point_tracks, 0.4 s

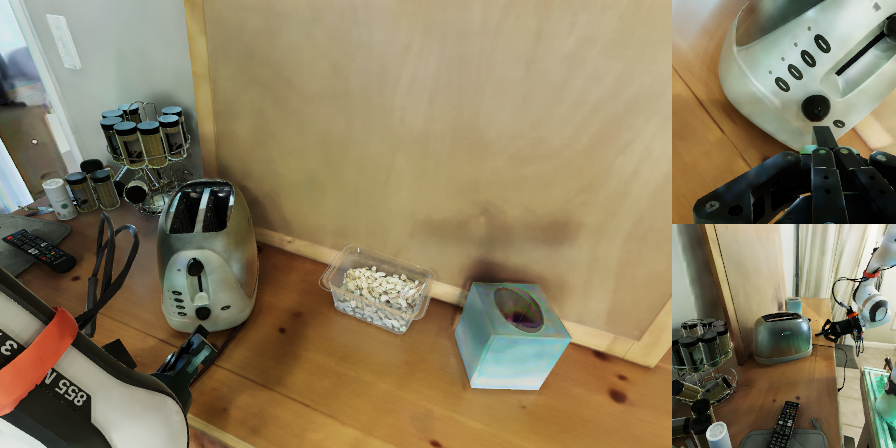R -211 172 572, 6 -36 93, 77 -58 -27, 0. Camera 549, 5 -81 -59
0: (161.3, 397.3, 0.460)
1: (195.6, 338.6, 0.575)
2: (204.2, 332.2, 0.569)

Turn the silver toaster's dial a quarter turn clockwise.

0: (162.9, 382.9, 0.474)
1: (187.1, 335.5, 0.595)
2: (213.7, 315.5, 0.578)
